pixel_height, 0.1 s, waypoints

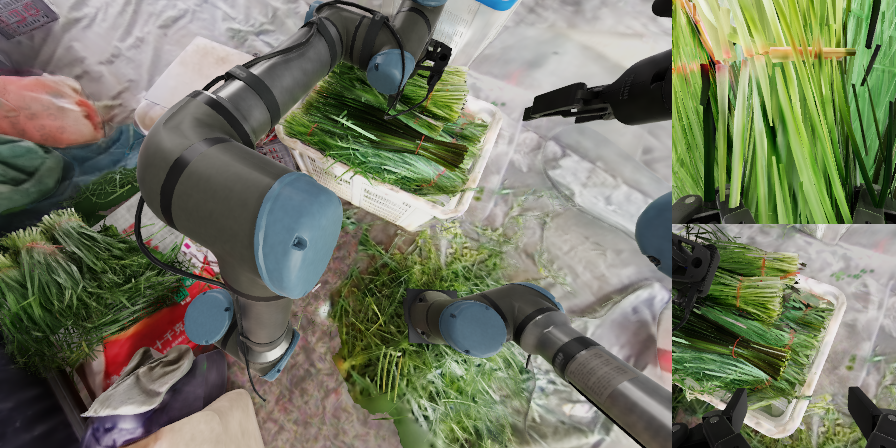R 372 313 286, 0 86 50, 100 2 -5, 87. L 179 524 562, 10 96 24, -36 26 -89, 71. Camera 942, -1 96 28, 100 2 0

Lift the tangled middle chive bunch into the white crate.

R551116630500500500501 L397097414500500500461
